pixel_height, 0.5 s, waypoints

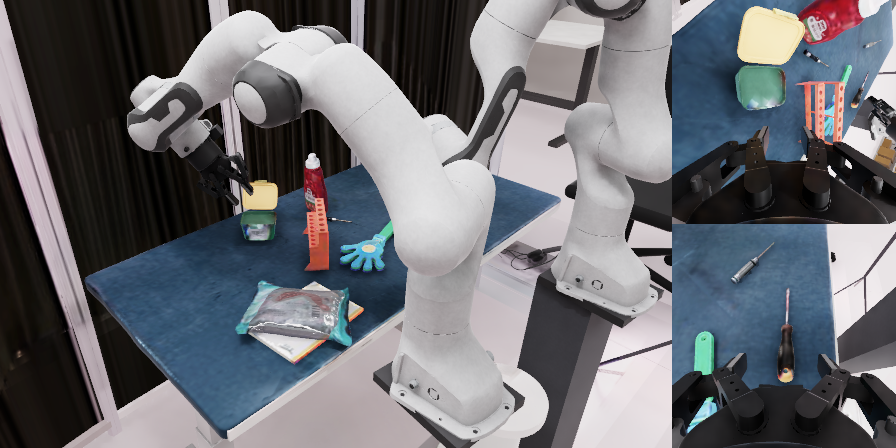R 237 654 1132, 39 81 44, 75 0 -66, 85. L -237 586 1166, 59 80 -1, 80 -60 -2, 40. Camera 735, 0 50 87, 100 0 0

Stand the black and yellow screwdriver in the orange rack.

R435225081500502500501 L240194149500500500499
